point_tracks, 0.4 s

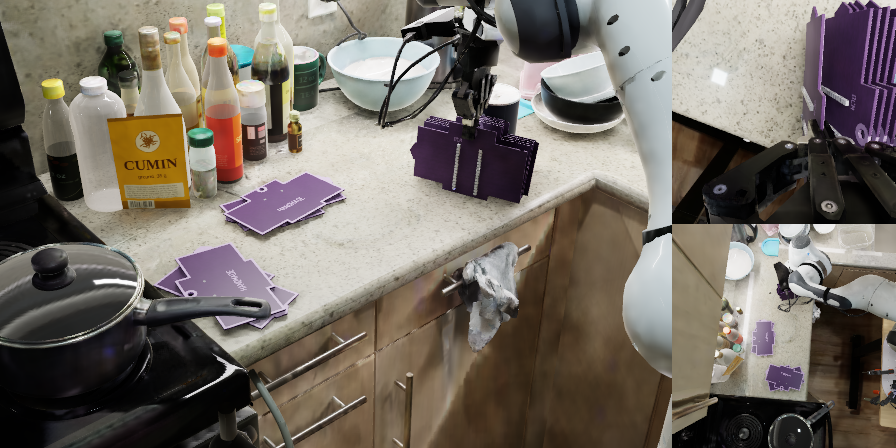R 214 -149 1449, -4 89 46, 49 -38 78, 3. Camera 764, 0 -84 -54
0: (478.5, 58.0, 1.393)
1: (467.2, 133.0, 1.440)
2: (472.7, 128.6, 1.458)

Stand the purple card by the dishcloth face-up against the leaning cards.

0: (477.0, 59.0, 1.396)
1: (465.6, 133.7, 1.442)
2: (470.3, 130.1, 1.458)
